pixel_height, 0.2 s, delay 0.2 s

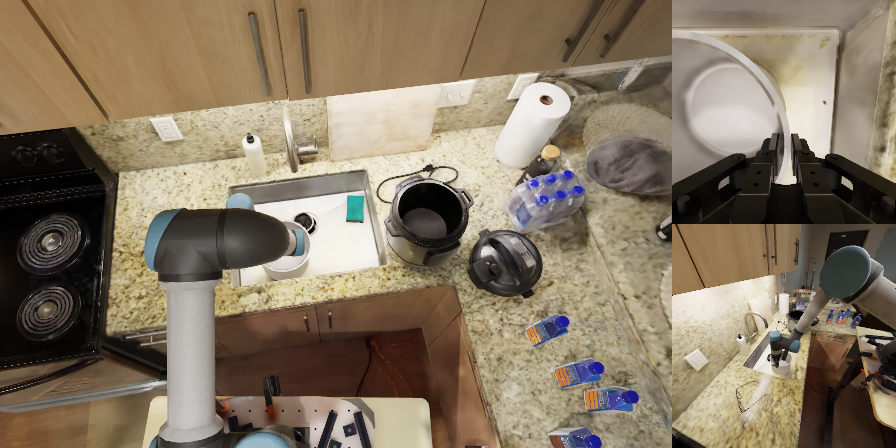R -274 1345 594, 0 100 0, -99 0 -15, 11. Camera 1501, 0 89 45, 100 0 0

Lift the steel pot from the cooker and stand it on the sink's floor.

R254248147500500500489
